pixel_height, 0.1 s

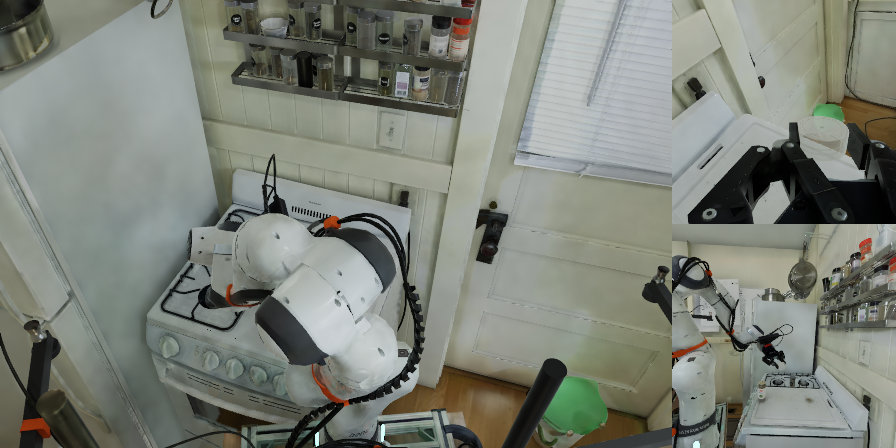R -14 949 917, 87 39 31, 25 21 -95, 43. Camera 1236, 0 68 73, 100 0 0

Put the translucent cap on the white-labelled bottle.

R321268263490525488460
